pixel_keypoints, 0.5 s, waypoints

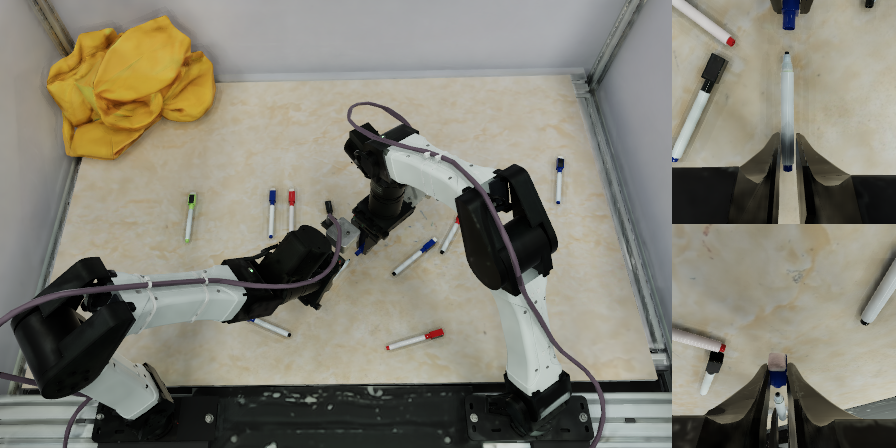R 57 37 1037, -3 54 84, 69 62 -38, 11. L -18 102 996, 49 -11 87, 74 58 -34, 8. Camera 975, -3 -48 -87

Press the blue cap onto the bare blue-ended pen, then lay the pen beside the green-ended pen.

R532478495524527494532537498 L452606500493590501486579499
